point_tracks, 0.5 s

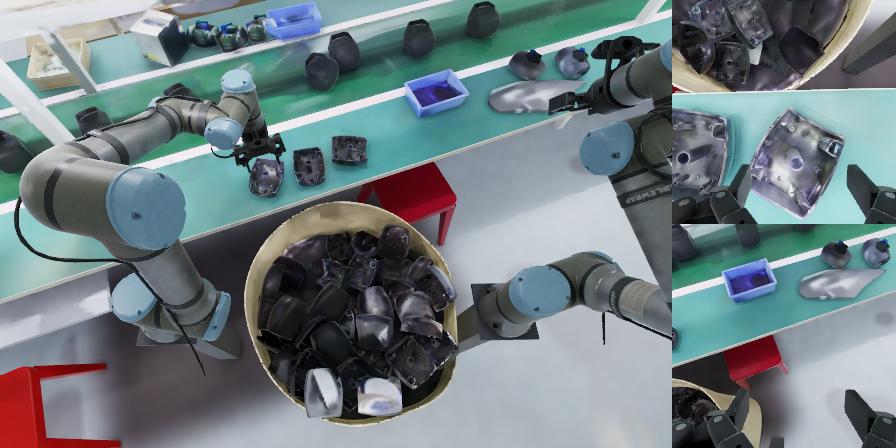R 539 -261 874, -1 -4 100, 100 -1 0, 88. L -222 -178 1171, 4 55 84, -94 31 -15, 88. Camera 1098, 0 -43 -90
0: (606.8, 95.4, 0.754)
1: (546.2, 111.4, 0.874)
2: (592.6, 110.9, 0.875)
10: (255.5, 137.8, 1.070)
11: (247.1, 171.5, 1.162)
12: (280.8, 161.6, 1.179)

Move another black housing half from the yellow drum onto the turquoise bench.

10: (283.0, 162.4, 1.076)
11: (275.0, 190.0, 1.181)
12: (308.9, 189.6, 1.166)
